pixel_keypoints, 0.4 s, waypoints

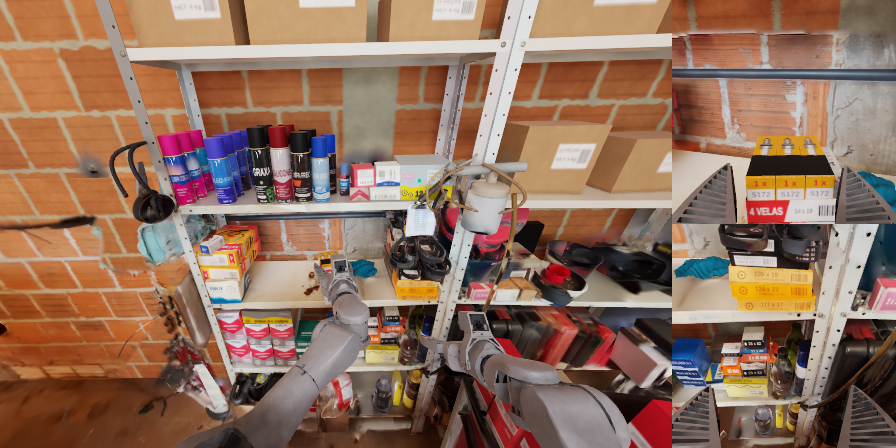R 307 323 694, 4 22 97, 100 -2 -4, 119. L -17 141 853, -17 -22 96, 98 -9 15, 96. Base. Camera 676, -2 -89 -46

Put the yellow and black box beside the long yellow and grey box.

R628688500583670500633670501 L502581507510557505481562507 B500500500
